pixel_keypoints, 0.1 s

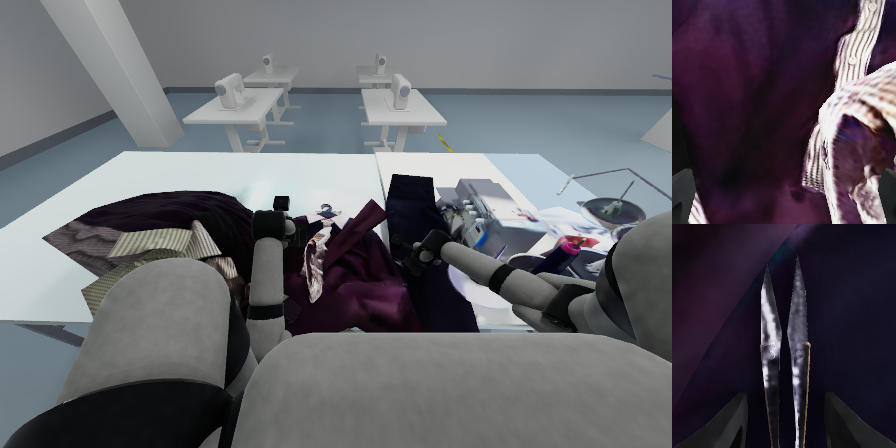R 272 157 789, -4 49 87, 67 -63 39, 37. L -153 42 678, -1 15 99, 100 -1 1, 89. Base. Camera 706, 0 -71 -70

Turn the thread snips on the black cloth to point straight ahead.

R586546499570569502576556496 L443514500470520500433520500 B500500500
